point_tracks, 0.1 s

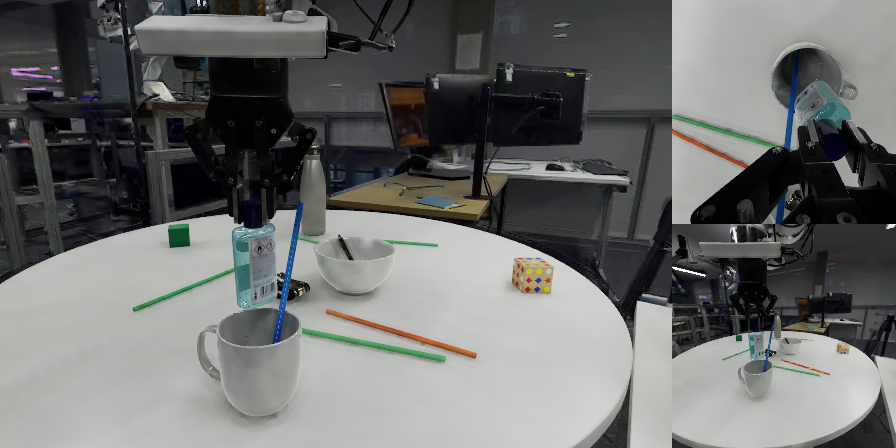R -86 -14 431, -2 96 28, -100 -3 3, 23. Camera 319, 1 -97 -25
0: (248.9, 89.9, 0.398)
1: (273.6, 211.1, 0.430)
2: (233.0, 209.9, 0.432)

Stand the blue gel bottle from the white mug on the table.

0: (244.5, 83.4, 0.396)
1: (259.9, 206.0, 0.425)
2: (240.6, 205.9, 0.425)
